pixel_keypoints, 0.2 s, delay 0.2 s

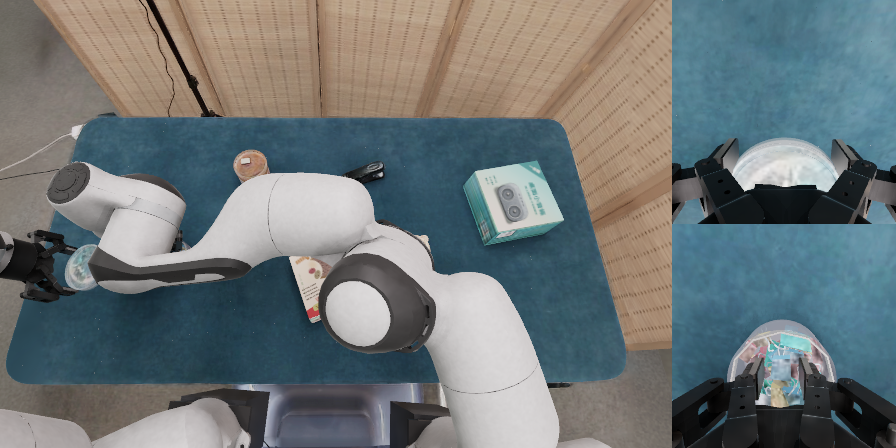R -388 63 818, -1 38 93, 99 -13 6, 32. L -581 105 793, 24 31 92, -19 -91 36, 80. Camera 855, 1 -37 -93

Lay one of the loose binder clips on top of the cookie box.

R302509491316540491342535492 L182553500241542498238601502
